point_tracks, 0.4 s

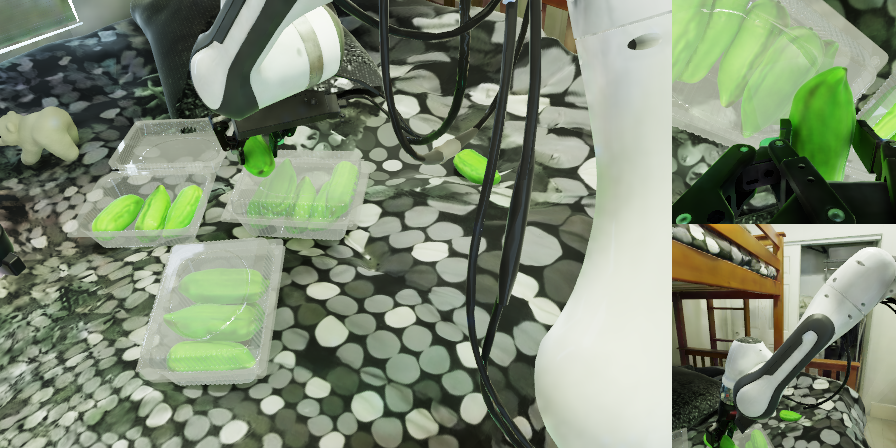R -125 -111 998, -10 58 81, -92 25 -30, 49. Camera 724, -10 -74 -67
0: (256.8, 96.9, 0.901)
1: (277.6, 148.9, 1.008)
2: (235.8, 158.5, 0.988)

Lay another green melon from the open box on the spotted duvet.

0: (314.4, 90.7, 0.887)
1: (314.9, 146.4, 0.988)
2: (299.2, 152.1, 0.977)
